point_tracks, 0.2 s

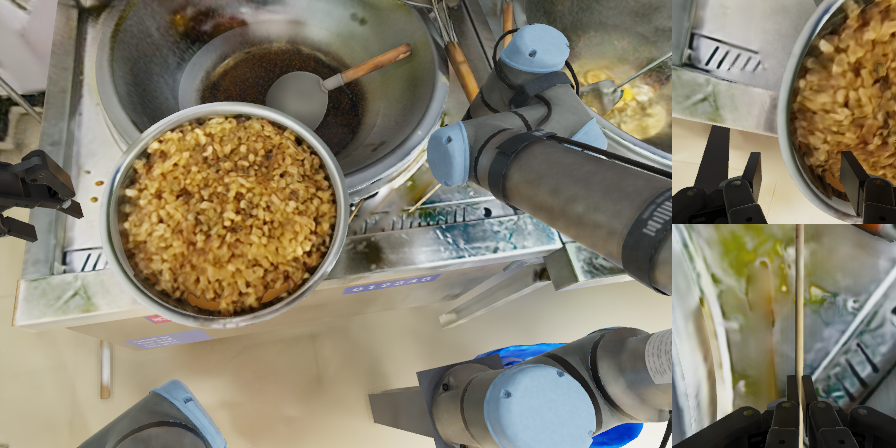R 234 -106 807, -10 40 91, 70 68 -22, 5. L -337 -4 477, 12 30 95, 89 -46 4, 54. Camera 755, 10 -40 -91
0: (477.6, 135.1, 0.698)
1: (447.7, 167.2, 0.810)
2: (457.1, 175.2, 0.804)
10: (-52.6, 179.6, 0.363)
11: (80.3, 206.2, 0.478)
12: (22.9, 235.0, 0.475)

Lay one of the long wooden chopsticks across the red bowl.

0: (479.9, 130.9, 0.683)
1: (449.9, 164.9, 0.794)
2: (457.7, 171.5, 0.790)
10: (-52.6, 179.7, 0.363)
11: (80.4, 206.1, 0.478)
12: (22.8, 235.0, 0.475)
